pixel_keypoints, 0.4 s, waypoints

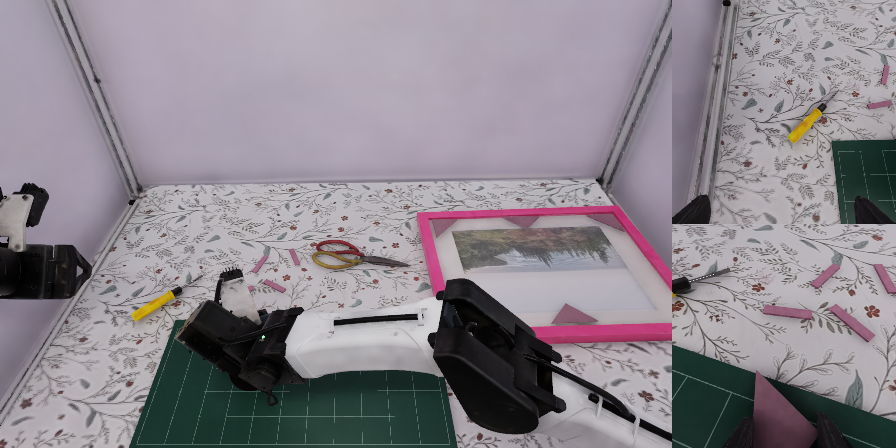R -152 171 750, -23 -7 97, 94 -25 21, 35. L -389 66 620, 7 10 99, 100 -1 -7, 84. Camera 635, -5 -77 -64

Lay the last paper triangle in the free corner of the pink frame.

R483563586464544581492540571 L150571500260571500186571500
